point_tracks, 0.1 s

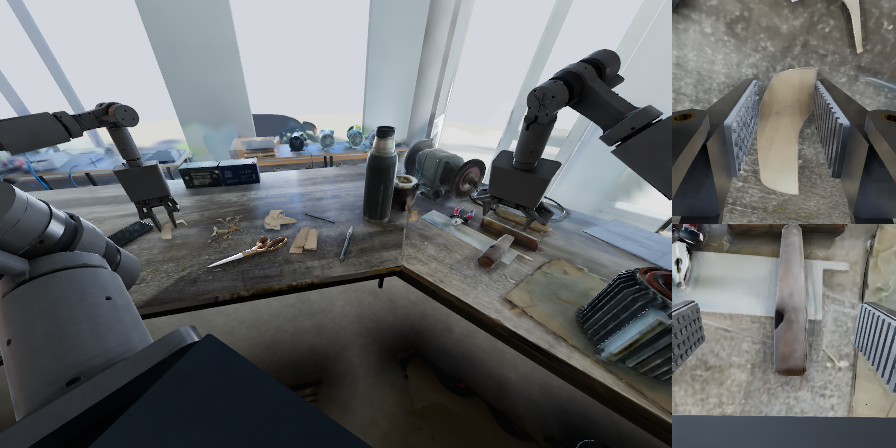R 426 -11 575, 38 52 76, 65 44 -62, 81. L -539 2 728, 0 82 57, 85 -30 43, 31. Base. Head 29 36. Camera 460, 0 -82 -58
0: (515.6, 189.5, 0.483)
1: (484.2, 211.6, 0.606)
2: (528.6, 228.8, 0.543)
10: (149.3, 190.7, 0.660)
11: (176.2, 222.4, 0.739)
12: (157.3, 227.2, 0.717)
base: (0.000, 0.000, 0.000)
head: (0.502, 0.620)

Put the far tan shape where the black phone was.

0: (515.5, 189.5, 0.483)
1: (484.2, 211.6, 0.606)
2: (528.6, 228.8, 0.543)
10: (146.3, 192.1, 0.655)
11: (172.7, 224.0, 0.734)
12: (156.0, 228.4, 0.714)
head: (0.501, 0.618)
